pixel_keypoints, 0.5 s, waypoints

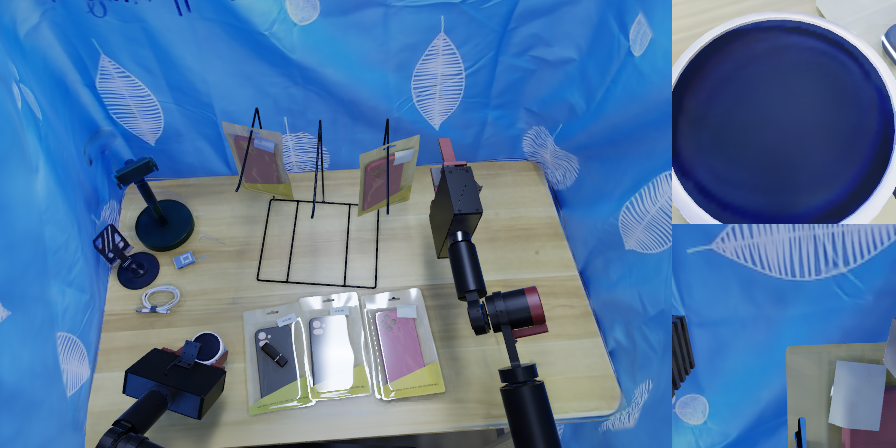R 183 -112 894, -7 -84 53, -1 54 84, 70. L -245 243 968, 20 -20 96, 95 26 -15, 62. Camera 1005, 0 -51 -86

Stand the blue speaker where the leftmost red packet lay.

R617490500609381503599427498 L341740506393702505351682506
